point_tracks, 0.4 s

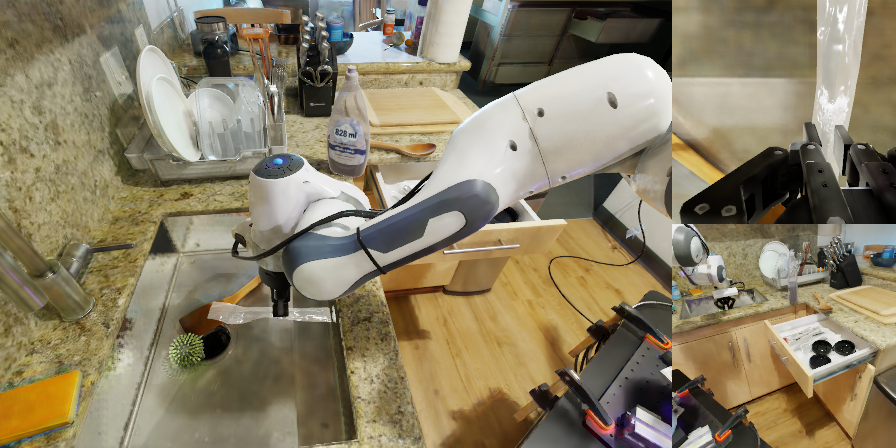R -112 174 664, -10 74 66, 13 67 -73, 16. Camera 680, 2 -73 -68
0: (280.3, 271.4, 0.585)
1: (280.9, 302.0, 0.677)
2: (281.0, 317.4, 0.651)

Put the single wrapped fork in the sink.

0: (280.2, 283.7, 0.606)
1: (280.8, 314.2, 0.693)
2: (281.0, 322.7, 0.679)
